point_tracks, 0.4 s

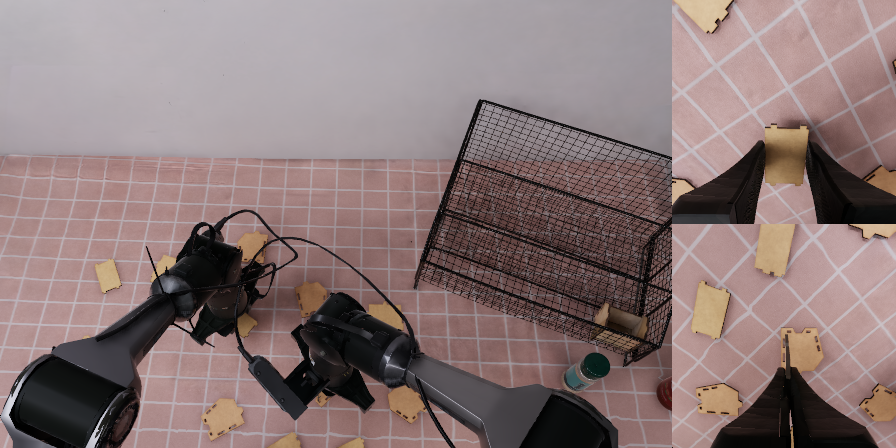R -9 227 858, -2 49 87, -70 -63 34, 2. L -159 146 942, 0 46 89, 58 -72 37, 32. Camera 939, 1 -47 -88
0: (331.2, 357.5, 0.754)
1: (335.3, 387.8, 0.854)
2: (324.6, 376.7, 0.862)
10: (222.2, 289.1, 0.835)
11: (245.5, 303.9, 0.951)
12: (224.1, 329.6, 0.932)

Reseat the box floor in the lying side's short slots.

0: (333.8, 359.8, 0.762)
1: (337.2, 389.0, 0.863)
2: (327.7, 378.9, 0.870)
10: (222.1, 289.1, 0.835)
11: (243.2, 306.6, 0.949)
12: (226.4, 326.9, 0.934)
